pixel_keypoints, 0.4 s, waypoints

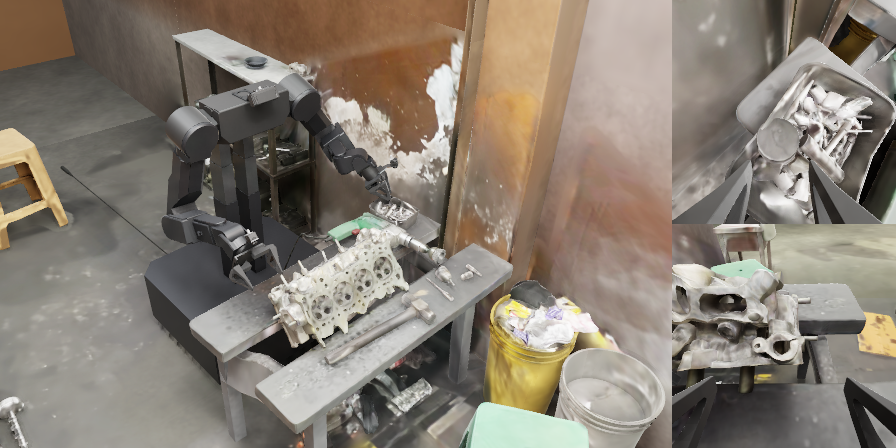R -200 154 1727, 62 70 -35, -75 39 -53, 99. L 184 -105 2164, 62 71 35, -11 51 -85, 42. Camera 1219, 0 -83 -56

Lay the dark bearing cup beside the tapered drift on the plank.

L536429507555473505556458509
